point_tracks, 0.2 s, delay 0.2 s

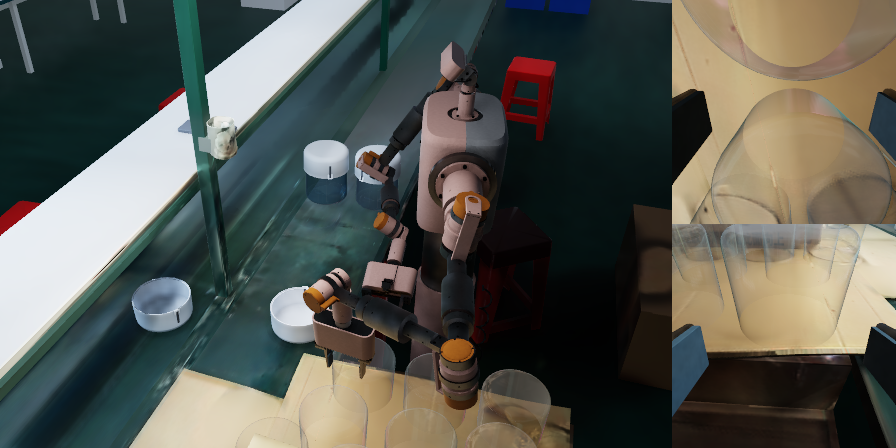R 125 252 1828, -25 76 -59, -97 -15 21, 78. L 24 341 1587, 5 77 64, 91 23 -35, 78. Camera 1360, 0 -83 -56
0: (390.1, 279.9, 1.900)
1: (398.9, 318.6, 1.818)
2: (364.0, 312.3, 1.839)
10: (343.8, 333.3, 1.510)
11: (364.9, 373.0, 1.569)
12: (327.5, 360.3, 1.604)

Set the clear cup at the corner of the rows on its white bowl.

10: (346.7, 341.4, 1.518)
11: (367.5, 380.1, 1.578)
12: (330.1, 367.6, 1.612)
